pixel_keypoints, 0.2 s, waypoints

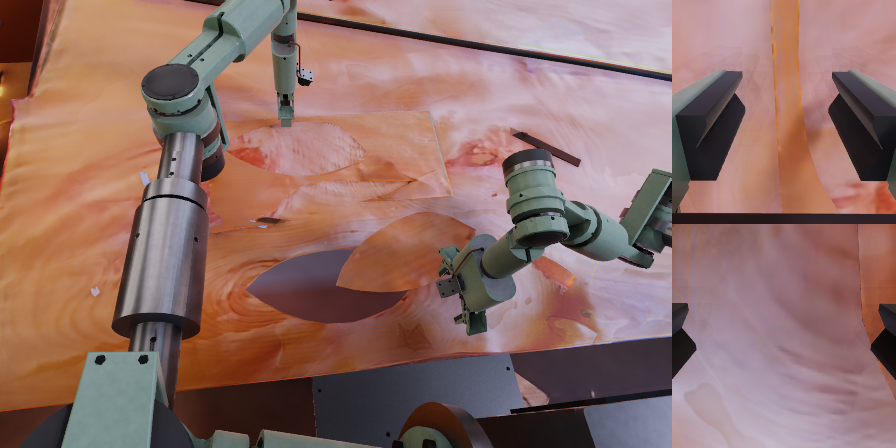R 213 134 789, -6 38 92, -23 -90 36, 75. L -109 -244 926, -8 45 89, 9 89 -45, 43. Camera 755, 6 -44 -89

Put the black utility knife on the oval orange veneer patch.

R637583500 L449268498451351497450313500
